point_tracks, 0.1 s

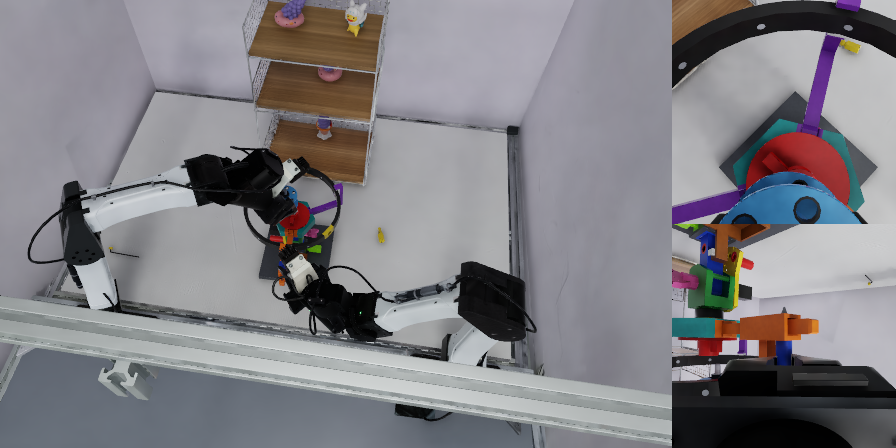R -108 94 1135, -63 -48 61, -75 58 -31, 13. L -112 -48 1166, 44 9 89, 60 71 -36, 51. Camera 1202, 1 -54 -84
0: (319.4, 300.2, 1.061)
1: (291.3, 263.5, 1.140)
2: (279.2, 272.8, 1.130)
10: (253.3, 194.7, 1.059)
11: (294.3, 213.5, 1.153)
12: (275.9, 190.9, 1.179)

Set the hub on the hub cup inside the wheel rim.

0: (319.4, 300.2, 1.061)
1: (289.0, 265.3, 1.138)
2: (281.6, 271.0, 1.132)
10: (256.6, 197.4, 1.056)
11: (293.6, 207.9, 1.157)
12: (285.7, 198.1, 1.168)
